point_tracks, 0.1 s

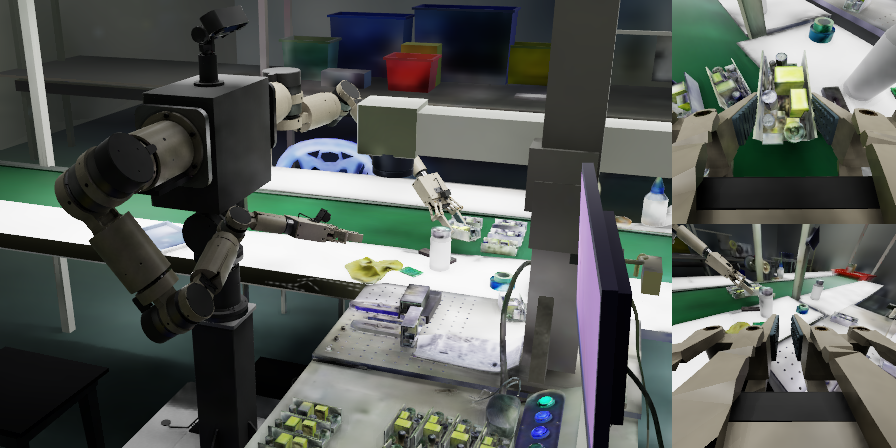R 45 31 1897, 84 14 53, 50 21 -84, 13. L 351 12 2270, 48 81 -34, -78 21 -60, 49. Camera 833, 0 -94 -34
0: (312.4, 230.0, 1.834)
1: (351.2, 235.4, 1.911)
2: (358.1, 238.3, 1.883)
10: (435.2, 195.0, 2.311)
11: (448.7, 230.5, 2.249)
12: (464.9, 225.5, 2.290)

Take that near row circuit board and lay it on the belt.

0: (312.3, 229.8, 1.834)
1: (351.0, 235.2, 1.911)
2: (358.1, 238.2, 1.883)
10: (429.5, 198.7, 2.348)
11: (448.7, 232.8, 2.310)
12: (453.9, 230.7, 2.326)
